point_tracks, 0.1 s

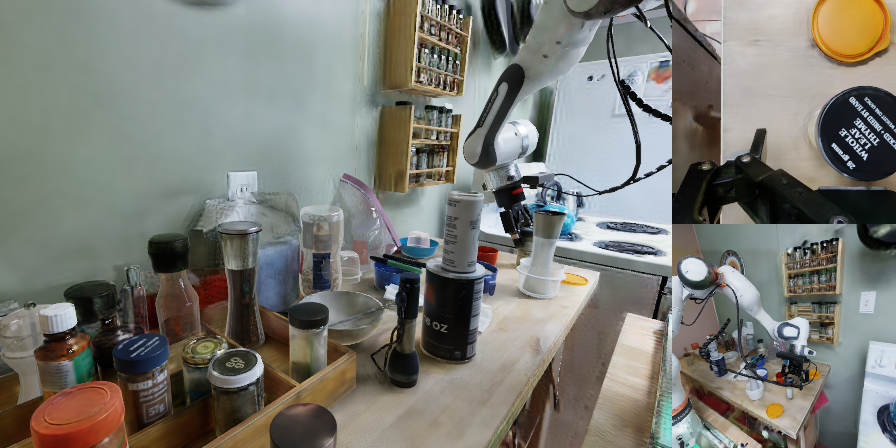R 518 55 963, 29 95 -7, -71 17 -68, 87. Camera 313, 2 -98 -22
0: (512.0, 202.3, 0.972)
1: (533.1, 240.3, 1.000)
2: (519.5, 248.4, 0.926)

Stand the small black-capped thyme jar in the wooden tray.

0: (526.4, 195.9, 0.934)
1: (535.4, 237.4, 0.982)
2: (522.9, 244.5, 0.907)
